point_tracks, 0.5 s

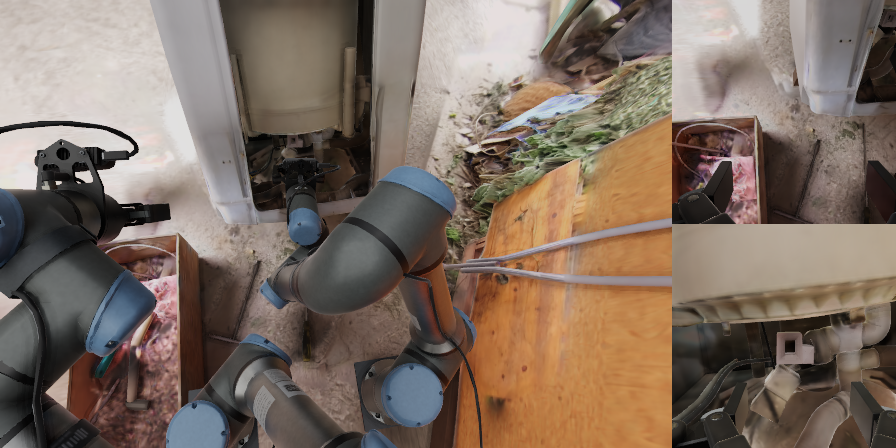R -115 -182 1007, -15 -64 75, 99 -3 16, 70. L -349 -18 602, -11 -9 99, 99 -8 10, 88. Camera 1242, 8 -40 -92
0: (299.4, 184.3, 0.917)
1: (281.0, 161.4, 1.000)
2: (312.1, 161.3, 1.014)
10: (95.3, 218.3, 0.483)
11: (167.6, 211.0, 0.607)
12: (102.8, 216.0, 0.597)

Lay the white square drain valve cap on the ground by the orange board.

0: (298.5, 177.7, 0.935)
1: (285.8, 156.0, 1.021)
2: (305.7, 156.0, 1.030)
